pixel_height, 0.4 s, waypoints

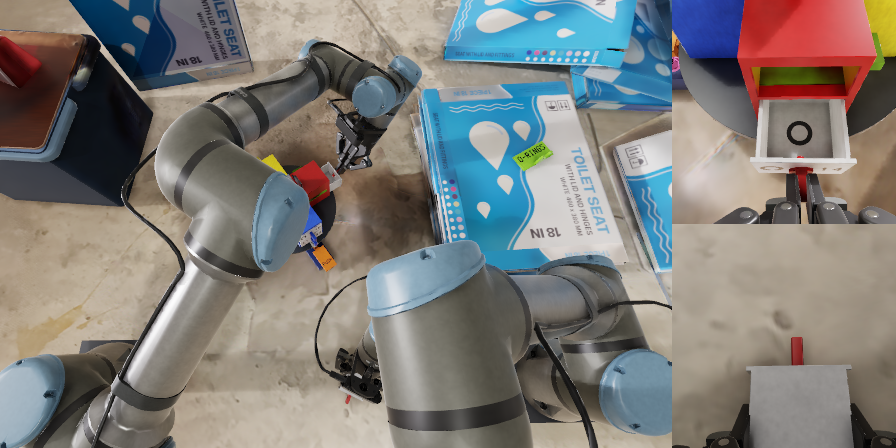R 61 924 -93, -19 89 -41, -91 0 42, 60. L 23 834 452, -46 82 -35, -59 1 81, 8. Camera 945, 1 94 33, 100 -1 0

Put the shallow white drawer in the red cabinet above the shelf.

R356381020500500500459 L339169113500500500492
